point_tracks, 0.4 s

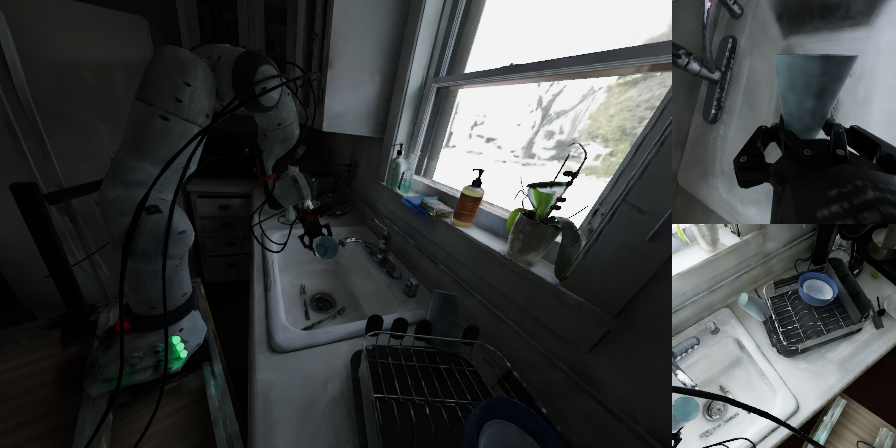R -57 112 926, 37 92 12, -86 39 -34, 64. Camera 528, 12 -90 -43
0: (311.1, 224.3, 0.911)
1: (331.0, 246.5, 0.940)
2: (313.3, 255.3, 0.912)

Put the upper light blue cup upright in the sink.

0: (323.4, 258.8, 0.900)
1: (342.5, 282.9, 0.889)
2: (333.6, 288.4, 0.868)
